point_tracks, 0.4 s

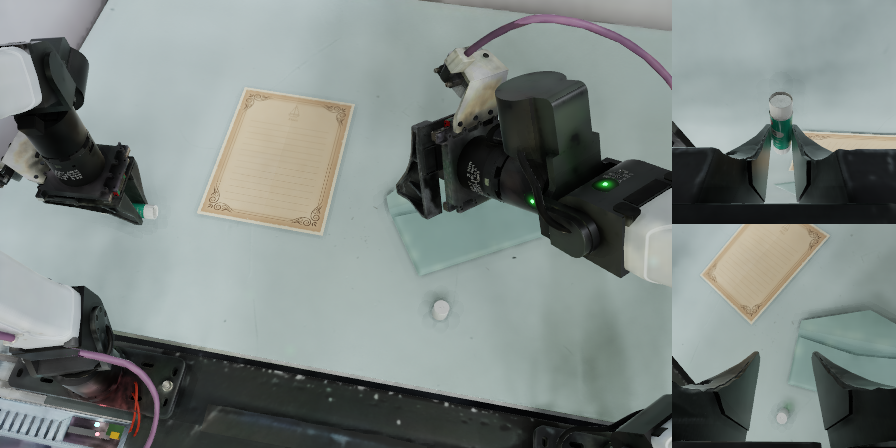R 102 -56 652, -52 -30 80, 84 -36 41, 54. L -272 -20 750, 0 50 87, 11 -86 50, 19. Camera 689, 0 -50 -87
0: (502.1, 203.2, 0.556)
1: (398.8, 186.2, 0.637)
2: (447.9, 165.4, 0.667)
10: (100.1, 154.7, 0.646)
11: (136.9, 197.1, 0.760)
12: (128.4, 221.6, 0.740)

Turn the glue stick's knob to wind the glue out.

0: (501.8, 203.4, 0.556)
1: (398.6, 186.3, 0.637)
2: (447.6, 165.6, 0.667)
10: (103.2, 161.0, 0.656)
11: (137.4, 207.9, 0.764)
12: (133.1, 220.4, 0.754)
